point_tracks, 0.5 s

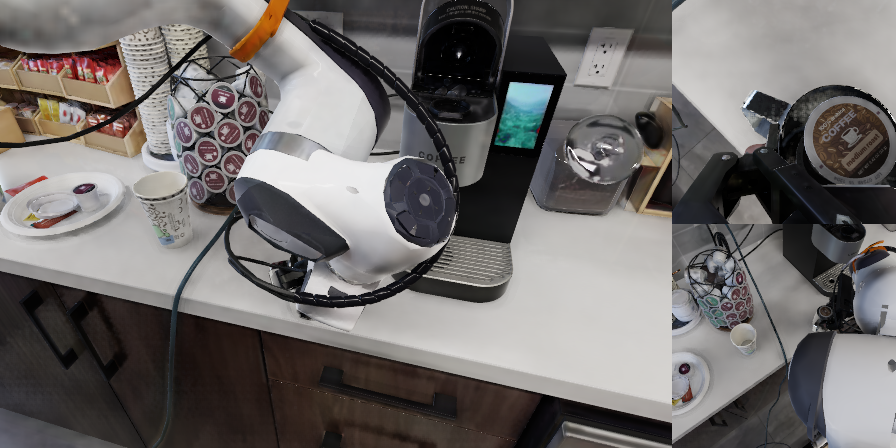R -38 76 619, -31 27 91, 88 -29 38, 70. Camera 490, 0 -80 -60
0: (334.7, 258.8, 0.510)
1: (283.0, 284.6, 0.602)
2: (336.7, 264.7, 0.637)

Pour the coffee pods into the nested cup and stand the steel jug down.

0: (336.2, 259.1, 0.510)
1: (296.8, 280.0, 0.610)
2: (326.3, 269.1, 0.629)
